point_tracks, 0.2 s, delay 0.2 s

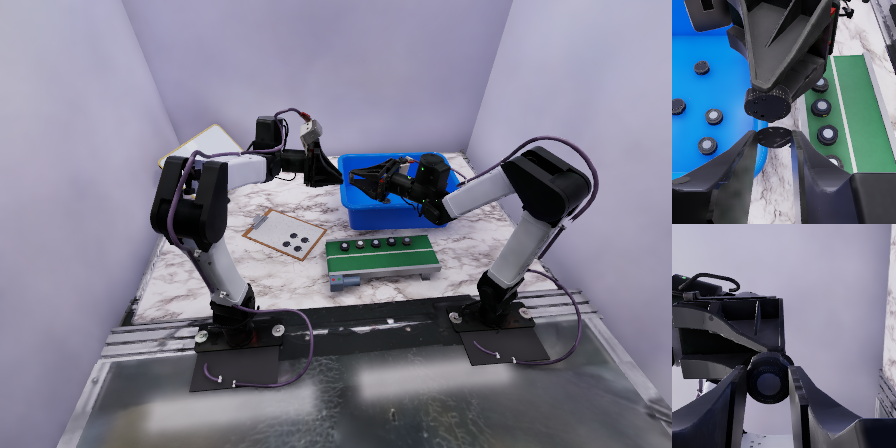R 56 -124 833, -87 -38 32, -9 75 66, 27. L 5 -124 816, 99 4 11, 5 68 -74, 22. Camera 710, 0 -73 -68
0: (399.8, 192.7, 0.794)
1: (358.4, 168.9, 0.817)
2: (356.1, 184.1, 0.848)
10: (290.7, 172.9, 0.804)
11: (338.3, 180.3, 0.801)
12: (337.4, 171.0, 0.832)

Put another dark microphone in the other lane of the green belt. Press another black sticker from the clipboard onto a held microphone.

0: (399.8, 193.1, 0.795)
1: (358.0, 171.5, 0.823)
2: (356.4, 182.8, 0.845)
10: (292.0, 172.1, 0.804)
11: (339.5, 177.9, 0.806)
12: (338.6, 171.1, 0.830)
